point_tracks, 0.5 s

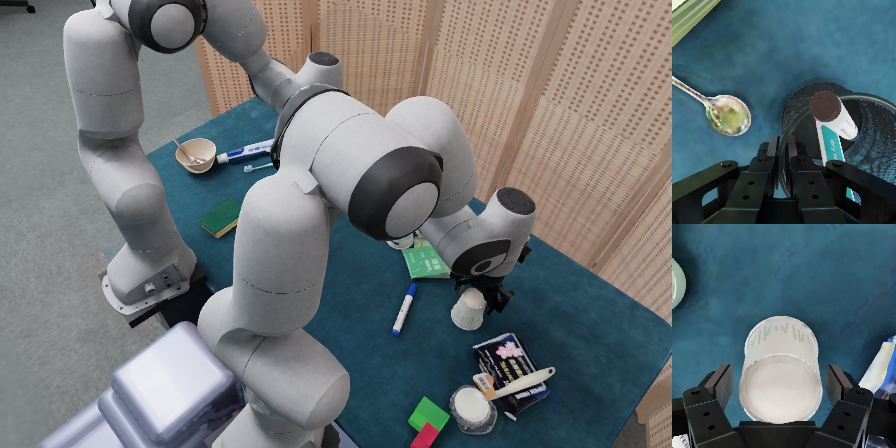R 307 168 1072, 0 64 77, 70 55 -45, 66. L -26 -160 1324, 0 64 77, -92 30 -25, 5. Camera 1010, 0 -63 -77
0: (486.9, 268.9, 0.979)
1: (458.1, 287.6, 1.091)
2: (490.2, 311.5, 1.053)
10: (325.6, 131.5, 1.231)
11: (322.3, 166.9, 1.321)
12: (330.6, 164.5, 1.327)

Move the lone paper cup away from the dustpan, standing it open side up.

0: (486.9, 270.1, 0.983)
1: (459.4, 289.5, 1.093)
2: (488.9, 311.4, 1.058)
10: (325.6, 131.4, 1.231)
11: (322.9, 166.7, 1.321)
12: (329.8, 164.6, 1.326)
